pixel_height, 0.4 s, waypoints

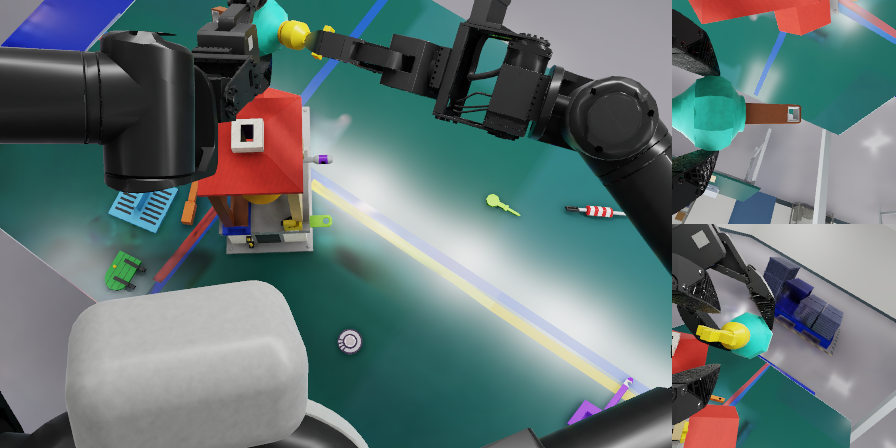R -13 693 435, -75 45 48, 61 76 24, 52. L -92 737 492, 20 63 75, -2 -76 64, 69. Camera 1114, 0 96 29, 100 0 0

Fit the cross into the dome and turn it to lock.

R325041426566463456501 L266027377500500500458
